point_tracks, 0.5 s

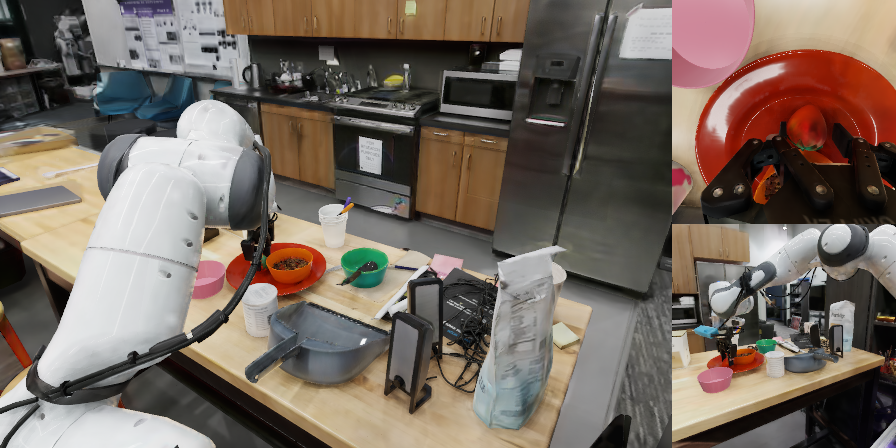R -195 100 1156, 4 90 44, 30 -43 85, 57. Camera 623, -3 -90 -44
0: (256.6, 221.1, 1.104)
1: (255.3, 269.7, 1.124)
2: (268.2, 254.9, 1.189)

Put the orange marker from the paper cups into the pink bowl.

0: (258.2, 186.8, 1.051)
1: (263.2, 236.6, 1.086)
2: (272.6, 220.6, 1.145)
